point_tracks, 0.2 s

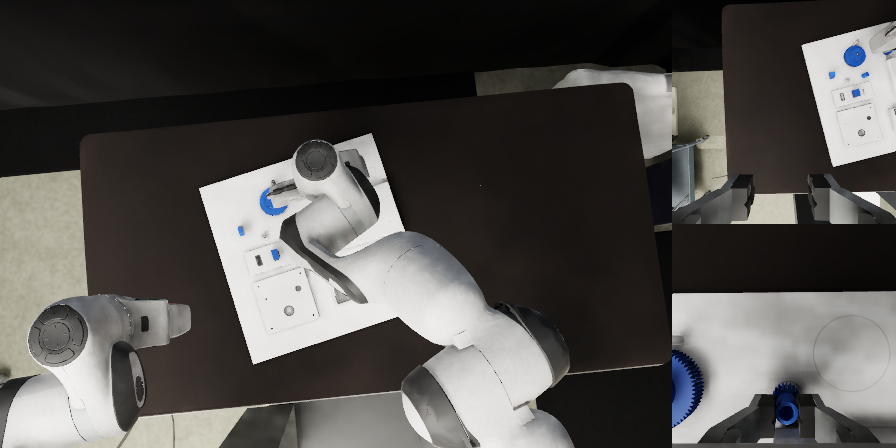R -33 -73 1268, -1 10 99, 95 -31 4, 15. L -324 154 983, -2 9 100, 100 -7 2, 37. Camera 1285, 0 -10 -99
0: (318.6, 178.5, 1.149)
1: (312.0, 191.4, 1.268)
2: (327.8, 186.3, 1.269)
10: (107.5, 325.7, 0.863)
11: (151.6, 319.0, 0.984)
12: (116.2, 321.5, 0.982)

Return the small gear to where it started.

0: (318.6, 178.5, 1.149)
1: (313.8, 190.7, 1.268)
2: (326.3, 186.7, 1.269)
10: (107.4, 325.6, 0.863)
11: (151.5, 318.9, 0.983)
12: (116.1, 321.4, 0.982)
